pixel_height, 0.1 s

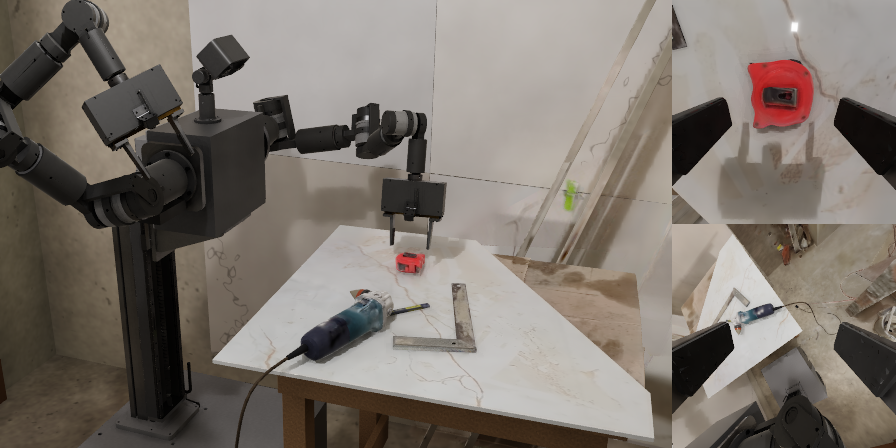R -312 384 1392, 50 85 -18, -76 33 -56, 86. L 190 727 1857, -6 98 -20, -96 0 28, 86. Camera 806, 0 34 94, 100 0 0

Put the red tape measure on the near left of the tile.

R167161421500500500500 L410253052501500501500
